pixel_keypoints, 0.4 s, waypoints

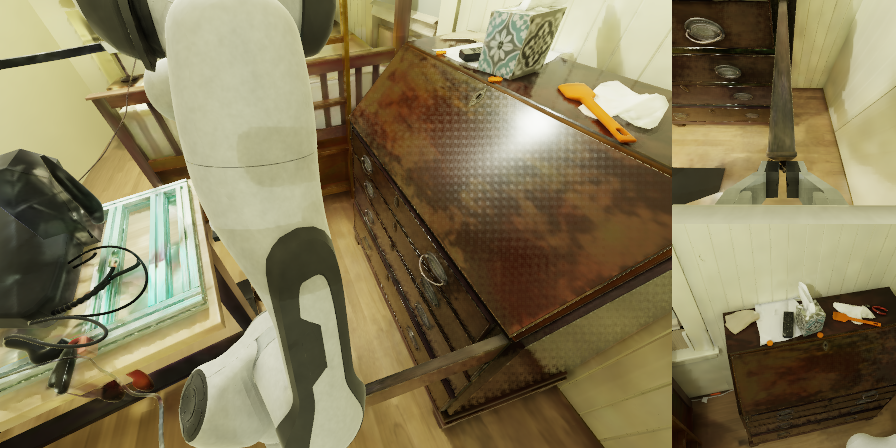R 0 330 497, 57 45 68, 27 68 -68, 6. Camera 528, -9 -69 -72

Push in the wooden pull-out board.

R494746514527737515533765508
